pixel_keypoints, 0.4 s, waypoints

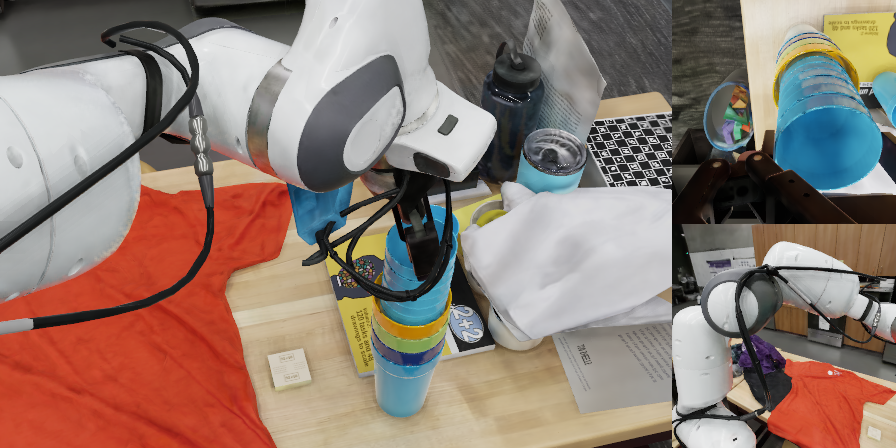R 83 22 852, 20 61 77, -18 -75 64, 74. Camera 983, 0 -65 -76

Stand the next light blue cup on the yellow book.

R566373462589529480576468452
